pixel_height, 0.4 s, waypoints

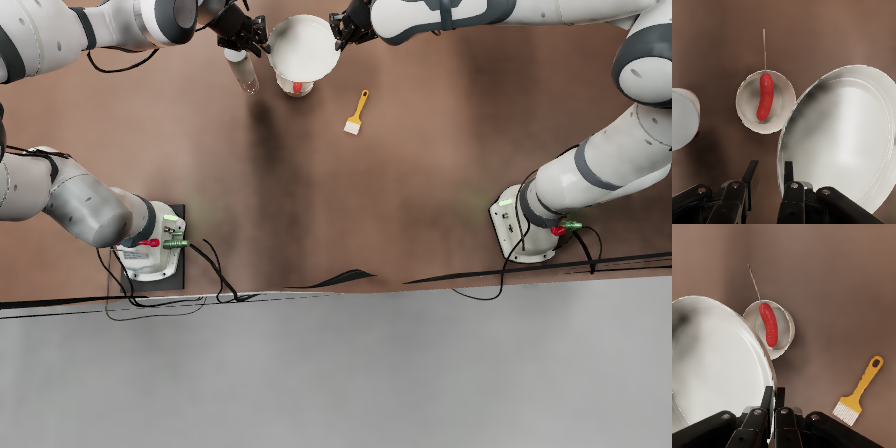R 9 884 606, -43 90 -2, 90 43 5, 5. L -183 876 589, 43 90 4, 90 -44 6, 24. Camera 1116, 0 98 17, 100 0 0

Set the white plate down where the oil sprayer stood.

R340045231500500500496 L265050231499500501499
